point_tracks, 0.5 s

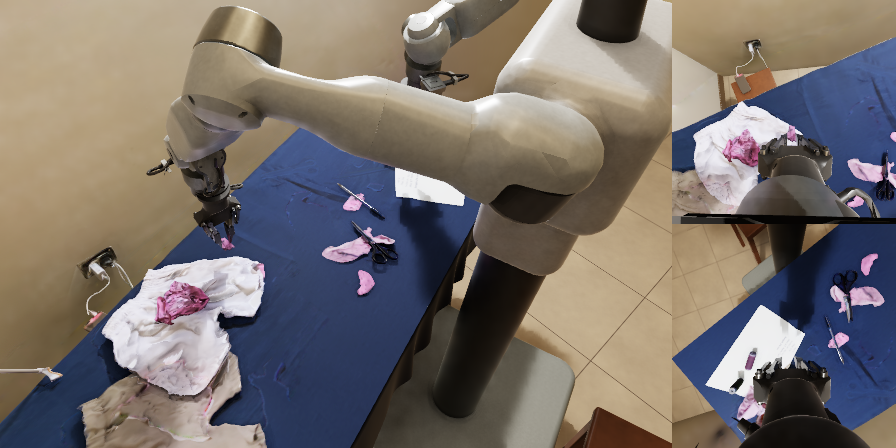R 184 -181 1281, 1 66 76, -91 31 -26, 31. L -239 38 1102, -3 62 79, 80 -46 39, 22. Camera 935, 0 -66 -75
0: (414.7, 112.3, 1.190)
1: (418.4, 148.9, 1.288)
2: (400.4, 154.5, 1.274)
10: (216.2, 205.9, 1.008)
11: (233.5, 237.3, 1.110)
12: (216.3, 246.5, 1.094)

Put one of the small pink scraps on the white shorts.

0: (377.9, 142.9, 1.144)
1: (382.1, 176.4, 1.246)
2: (368.1, 186.3, 1.224)
10: (190.4, 236.1, 0.996)
11: (209.1, 266.2, 1.096)
12: (193.0, 273.9, 1.083)
